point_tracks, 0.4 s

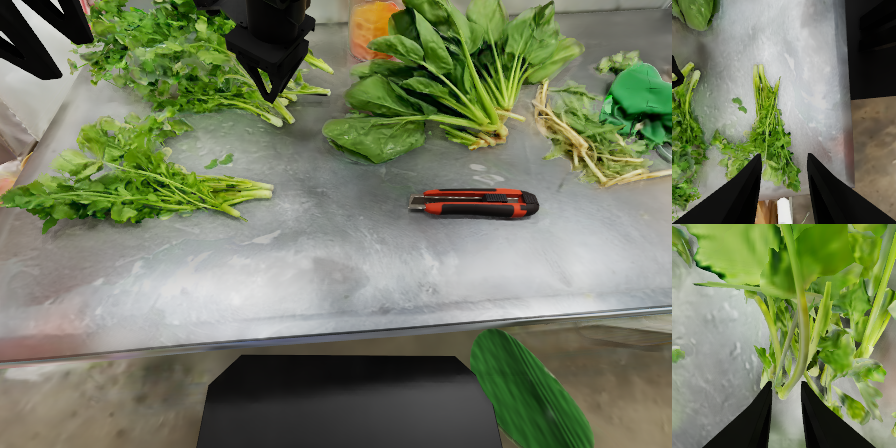R -90 -193 429, -18 41 89, 43 -78 45, 22. L -172 -111 181, 17 51 85, -10 86 -50, 35. Base. Camera 318, 0 -50 -86
0: (272.7, -0.2, 0.322)
1: (265.3, 98.7, 0.420)
2: (280.6, 81.6, 0.438)
10: (-386.5, -422.9, 0.079)
11: (24.2, 68.0, 0.167)
12: (76.4, 16.9, 0.195)
base: (0.000, 0.000, 0.000)

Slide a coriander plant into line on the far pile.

0: (268.0, -54.6, 0.282)
1: (260.9, 69.0, 0.379)
2: (278.1, 51.5, 0.398)
10: (-386.0, -422.6, 0.079)
11: (23.5, 68.4, 0.167)
12: (76.8, 16.3, 0.195)
